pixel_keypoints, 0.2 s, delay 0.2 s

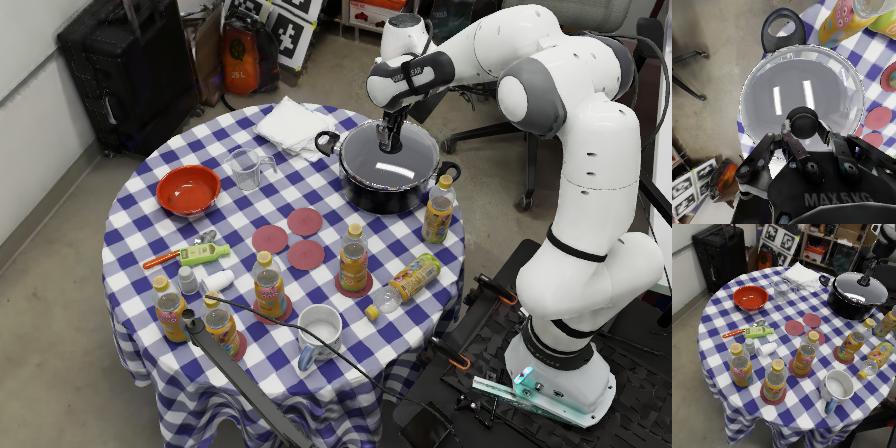R 137 -208 1557, 0 63 78, -53 66 -53, 46. Camera 1276, 0 -61 -79

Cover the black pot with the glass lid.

R554320506553370499548379514
